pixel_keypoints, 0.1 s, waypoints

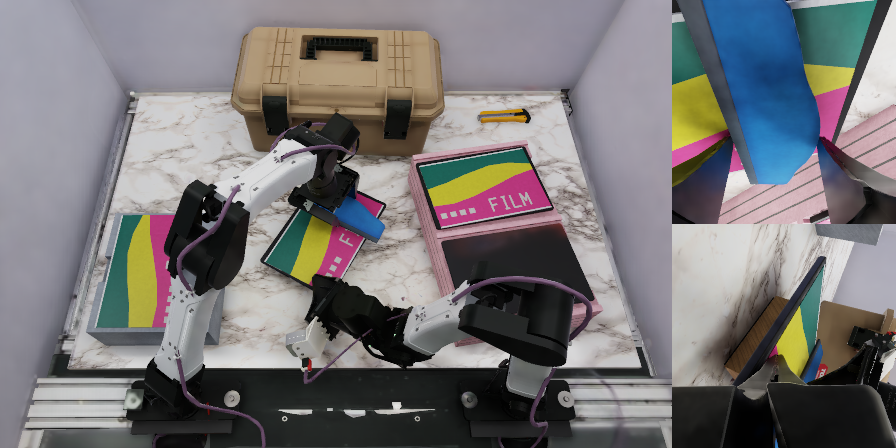R -39 117 965, -73 -22 65, -37 -66 -65, 0. L 10 -35 1032, 8 30 95, 48 -85 23, 66. Camera 960, 0 -49 -87

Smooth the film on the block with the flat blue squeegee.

R527618500484594502478583498 L511413535520431529506470529
